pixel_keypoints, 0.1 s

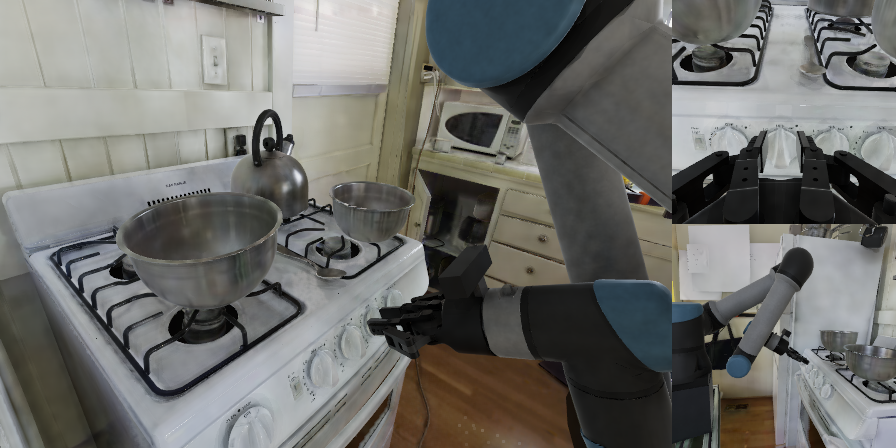R 73 141 483, -70 19 69, 62 -31 72, 27. Camera 340, 6 -91 -41

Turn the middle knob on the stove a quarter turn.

R628664516540671508558643514
